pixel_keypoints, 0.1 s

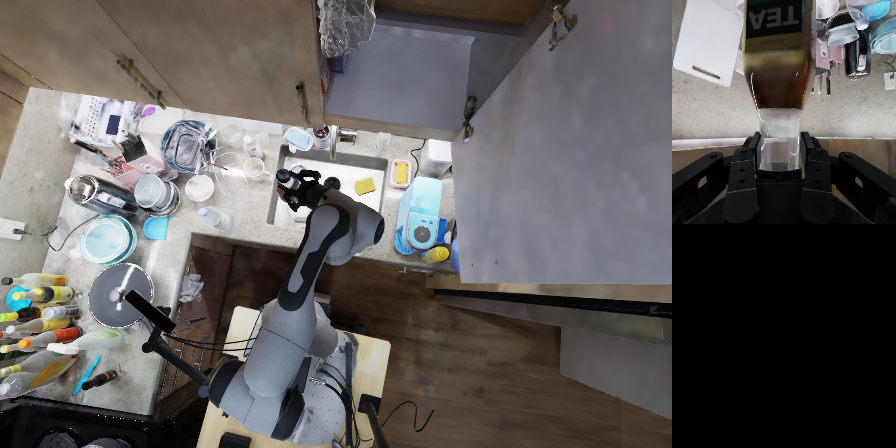R -144 -126 992, -77 -44 45, -55 82 -14, 33. Camera 1532, 0 -17 -99

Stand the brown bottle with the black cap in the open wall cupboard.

R501449425471417430466425435
